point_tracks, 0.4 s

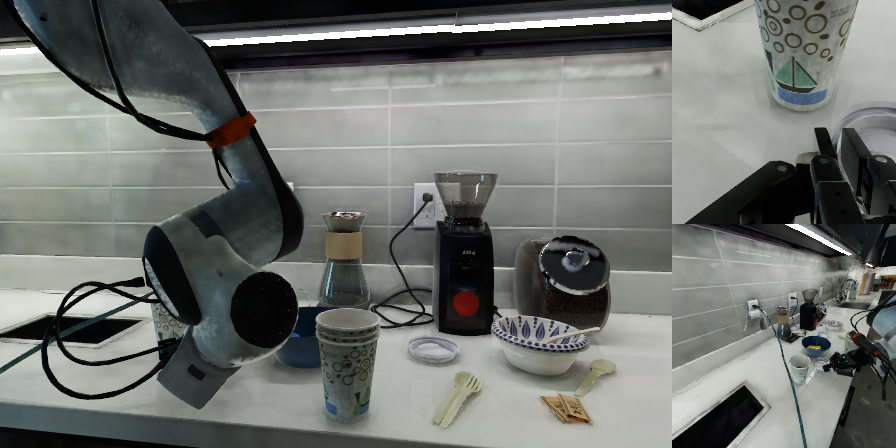R -223 198 673, -46 35 82, 86 -5 51, 9. Camera 319, -1 -100 -10
0: (213.6, 338.2, 0.576)
1: (187.3, 349.4, 0.666)
2: (205.9, 345.9, 0.681)

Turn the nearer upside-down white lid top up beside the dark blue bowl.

0: (215.1, 338.1, 0.577)
1: (191.6, 348.7, 0.670)
2: (204.4, 346.2, 0.680)
